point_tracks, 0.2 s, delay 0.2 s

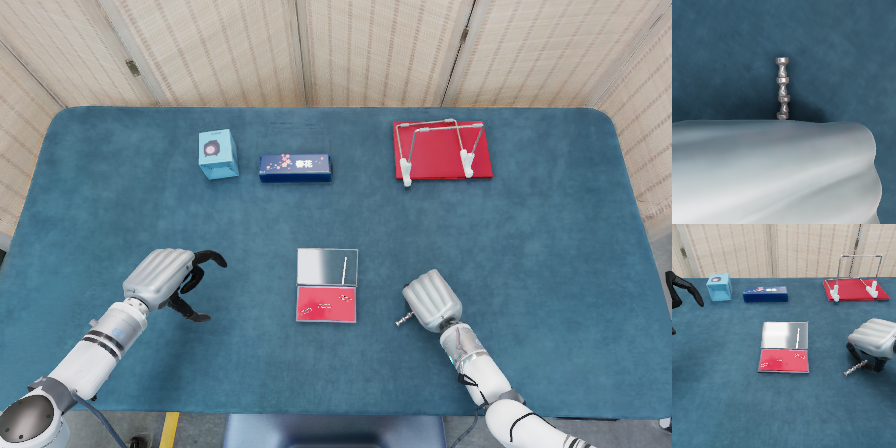R 178 172 864, -8 43 90, -53 -78 33, 9, tips -12 99 105, -33 115 132, -34 87 88, -48 86 75, -63 84 62. L -215 117 730, 69 41 59, 21 -90 38, 86, tips 12 82 130, 28 157 138, 35 91 91, 42 91 65, 60 93 55. Camera 867, -1 -38 -92
0: (439.3, 290.0, 0.756)
1: (426.3, 312.7, 0.859)
2: (417.8, 300.8, 0.869)
3: (-0.012, 0.099, 0.105)
4: (-0.033, 0.115, 0.132)
5: (-0.034, 0.087, 0.088)
6: (-0.048, 0.086, 0.075)
7: (-0.063, 0.084, 0.062)
10: (147.6, 267.3, 0.659)
11: (222.9, 262.7, 0.750)
12: (203.7, 320.7, 0.710)
13: (0.012, 0.082, 0.130)
14: (0.028, 0.157, 0.138)
15: (0.035, 0.091, 0.091)
16: (0.042, 0.091, 0.065)
17: (0.060, 0.093, 0.055)

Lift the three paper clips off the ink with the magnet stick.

0: (420.2, 284.7, 0.732)
1: (408.9, 307.2, 0.836)
2: (401.7, 300.0, 0.842)
10: (147.7, 267.4, 0.659)
11: (223.5, 261.2, 0.751)
12: (203.2, 322.6, 0.709)
